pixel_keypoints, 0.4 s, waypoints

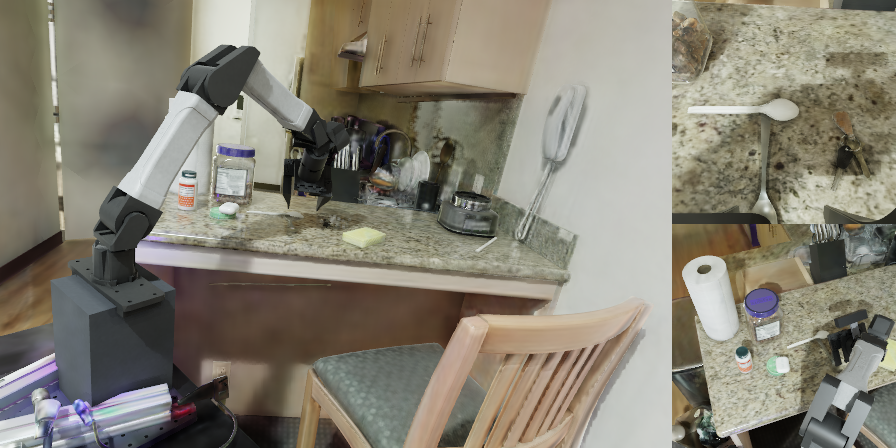R -87 -47 1072, -24 44 86, 97 8 22, 74. Camera 351, 15 -95 -29

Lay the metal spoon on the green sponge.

R470438499445473495477479496
